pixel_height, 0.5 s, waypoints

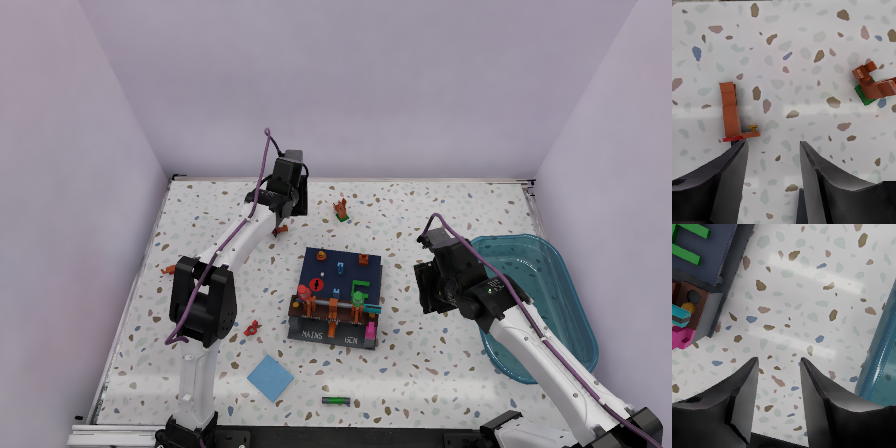R 197 815 368, -17 82 55, 96 0 30, 34. L -123 867 655, 2 69 72, 100 1 -3, 43. Camera 996, -1 83 56, 100 1 0

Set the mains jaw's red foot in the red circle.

R431296181500500500501 L273207078491487498501
